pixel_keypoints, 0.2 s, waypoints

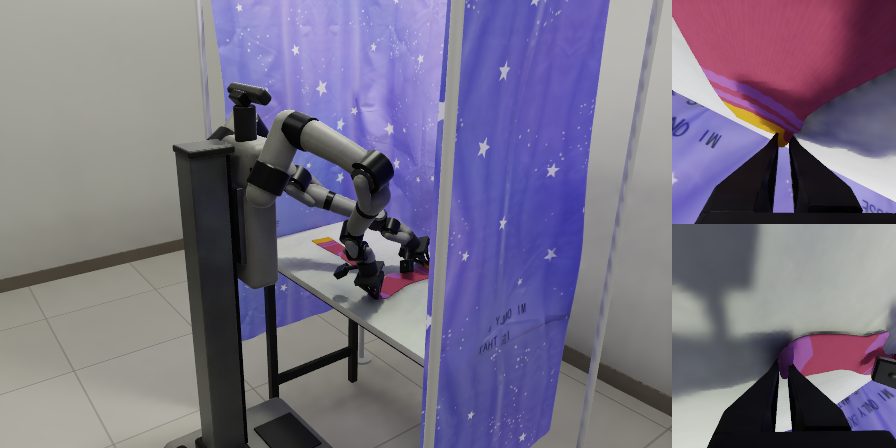R 120 213 1775, 26 82 51, 35 -57 74, 10. L 306 129 2000, 57 64 52, -76 17 63, 12. Camera 823, 0 -94 -34

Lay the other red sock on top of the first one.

R529558499538607501540602497 L571524500586558498591557502
